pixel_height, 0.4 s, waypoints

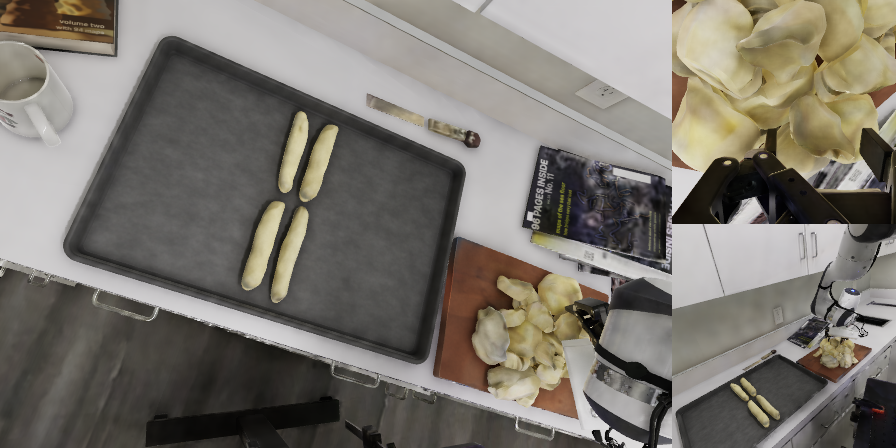R 667 633 -14, 28 91 32, -35 -21 91, 65. Camera 724, 31 93 21, 95 -32 0

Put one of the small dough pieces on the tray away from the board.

R577323093501499499499
